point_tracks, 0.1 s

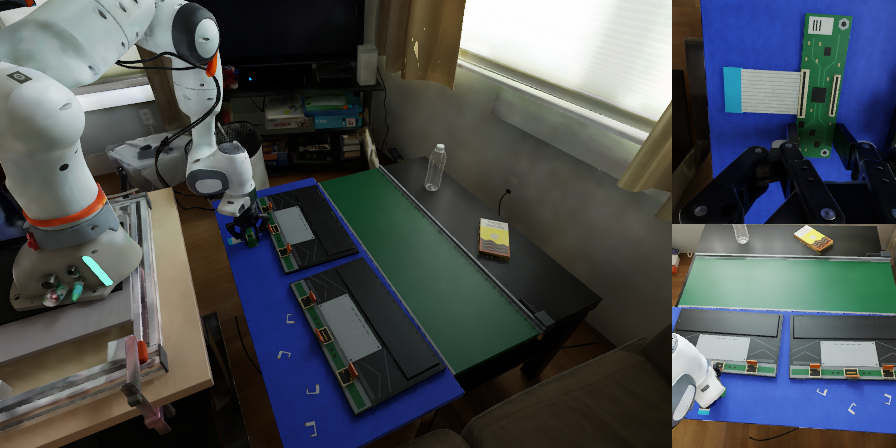R -283 55 1191, 0 76 66, 90 -29 33, 36. Camera 856, 0 -75 -66
0: (245.7, 212.6, 1.112)
1: (243.5, 242.9, 1.182)
2: (259.9, 237.8, 1.200)

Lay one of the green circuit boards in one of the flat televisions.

0: (245.5, 211.9, 1.110)
1: (248.7, 240.6, 1.186)
2: (254.6, 238.8, 1.192)
